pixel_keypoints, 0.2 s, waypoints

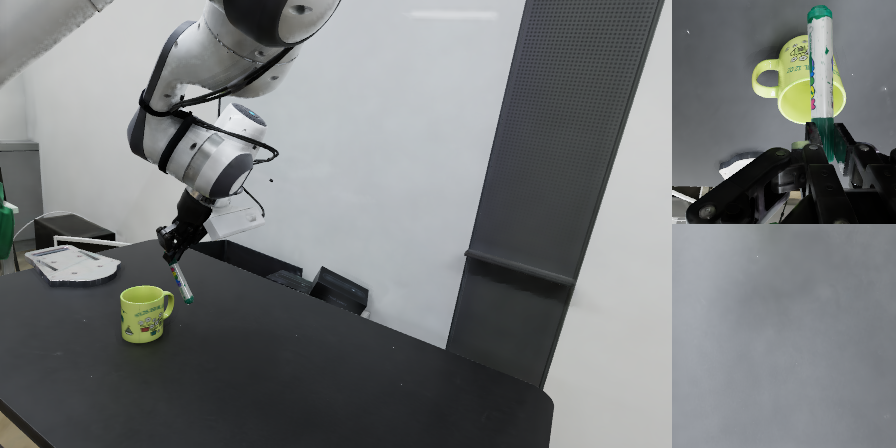R -332 63 859, -54 73 43, -45 18 -88, 16. Camera 549, 13 -95 -28

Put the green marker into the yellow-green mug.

R350474507324528497317533512
